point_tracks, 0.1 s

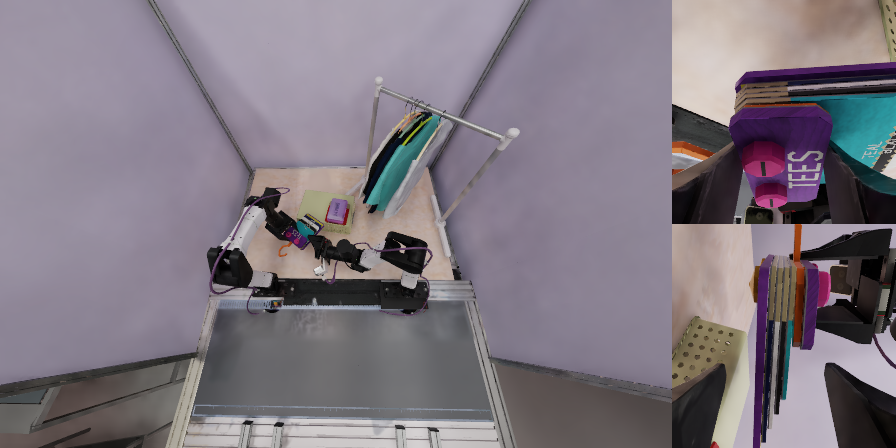R -106 78 899, -95 -14 29, -21 -41 -89, 71. L -206 47 908, 20 40 89, 63 -75 20, 54. Camera 962, -3 -47 -88
0: (337.8, 245.6, 0.864)
1: (315.9, 244.2, 0.939)
2: (309.6, 237.6, 0.858)
10: (279.5, 223.7, 0.801)
11: (296.8, 228.1, 0.915)
12: (286.0, 240.3, 0.901)

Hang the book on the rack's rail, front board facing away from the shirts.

0: (332.4, 244.5, 0.866)
1: (310.8, 242.8, 0.939)
2: (304.3, 236.2, 0.859)
10: (279.6, 223.4, 0.802)
11: (295.7, 229.0, 0.915)
12: (287.3, 238.6, 0.904)
